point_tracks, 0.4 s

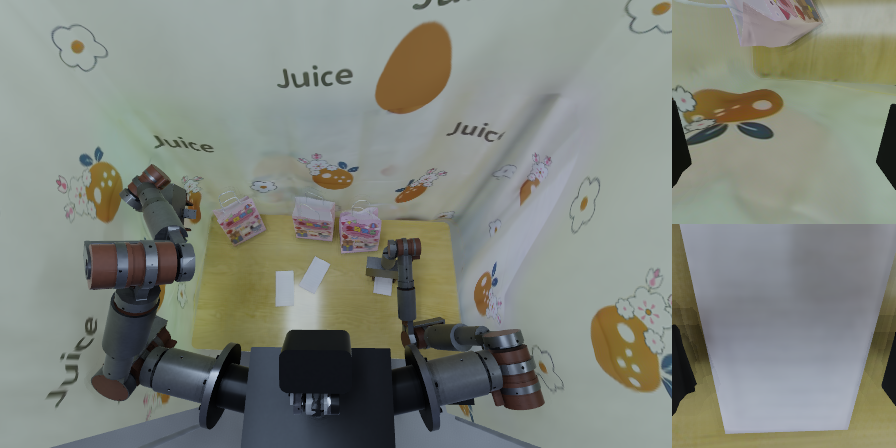R 186 209 1310, 4 47 88, 99 10 -10, 72. L -466 -22 1047, -1 12 99, -2 99 -12, 72. Camera 1309, 1 -40 -92
0: (386.6, 266.8, 1.204)
1: (372.0, 276.3, 1.314)
2: (395.6, 279.1, 1.305)
10: (167.7, 210.7, 0.928)
11: (185.3, 231.6, 1.042)
12: (187.6, 202.4, 1.053)

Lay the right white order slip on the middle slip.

0: (386.6, 269.4, 1.201)
1: (371.9, 278.7, 1.312)
2: (395.6, 281.5, 1.303)
10: (166.7, 210.3, 0.927)
11: (184.4, 231.0, 1.040)
12: (186.7, 202.1, 1.051)
